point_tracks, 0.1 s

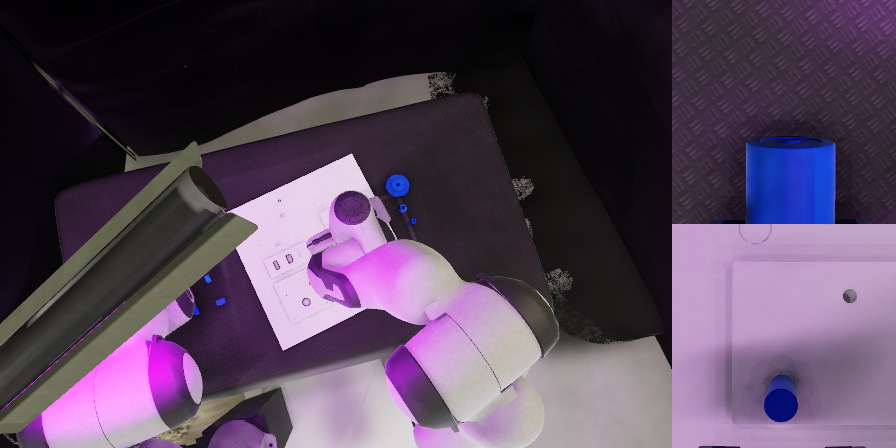R 28 29 1189, -1 21 98, 90 -43 10, 31. L -397 144 1226, 0 21 98, 90 -43 9, 32. Camera 1257, 0 -21 -98
0: (349.3, 225.8, 1.072)
1: (338.1, 240.6, 1.187)
2: (357.1, 231.4, 1.192)
10: (160.1, 276.6, 1.109)
11: (186.7, 277.0, 1.229)
12: (167.4, 286.2, 1.224)

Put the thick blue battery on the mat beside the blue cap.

0: (348.9, 225.5, 1.072)
1: (337.8, 240.5, 1.187)
2: (356.8, 231.4, 1.192)
10: (160.2, 276.1, 1.116)
11: (180.7, 279.6, 1.234)
12: (173.3, 283.1, 1.232)
